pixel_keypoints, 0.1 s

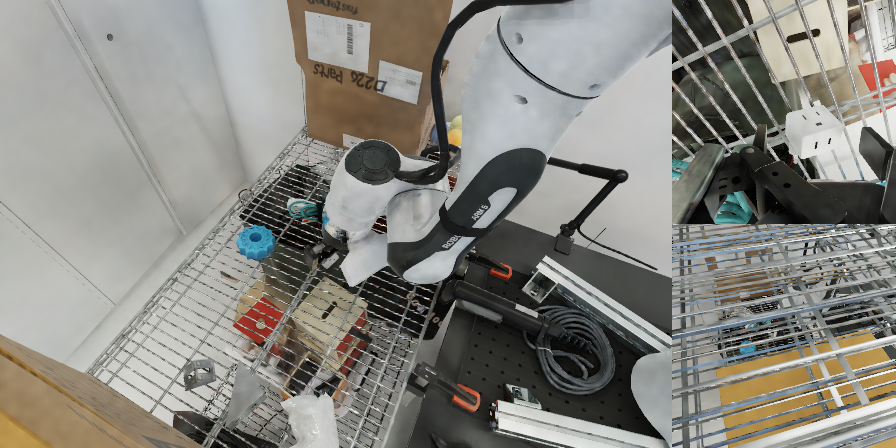R -8 66 760, -15 44 88, -80 47 -37, 75. Camera 679, 0 -62 -78

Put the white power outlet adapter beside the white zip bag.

R500515533510531530472566528
